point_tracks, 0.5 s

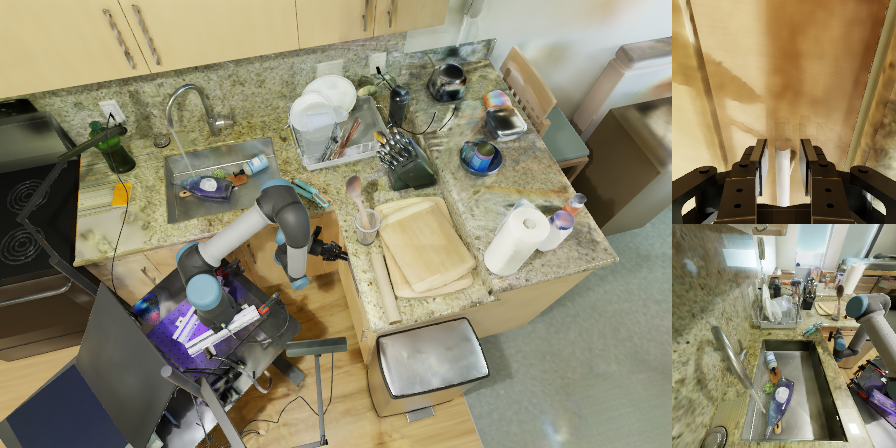R 36 140 1859, 94 32 15, 31 -55 -78, 23. Camera 1592, 0 -51 -86
0: (318.0, 247.8, 1.841)
1: (342.6, 258.7, 1.876)
2: (345.9, 253.8, 1.843)

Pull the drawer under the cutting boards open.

0: (318.7, 248.1, 1.842)
1: (344.2, 257.6, 1.867)
2: (345.7, 255.4, 1.852)
